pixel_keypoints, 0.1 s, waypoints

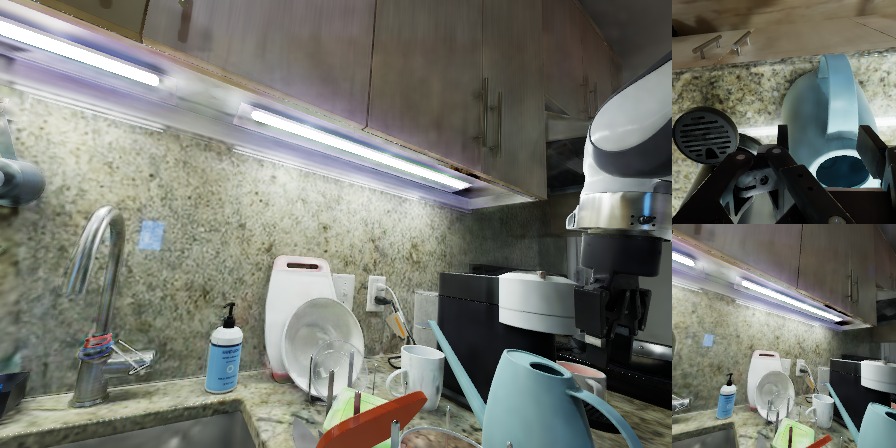R 369 179 365, -11 99 -2, -92 -11 -39, 54. Camera 292, 9 -99 14

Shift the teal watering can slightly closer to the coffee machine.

R768559495768688508738692499
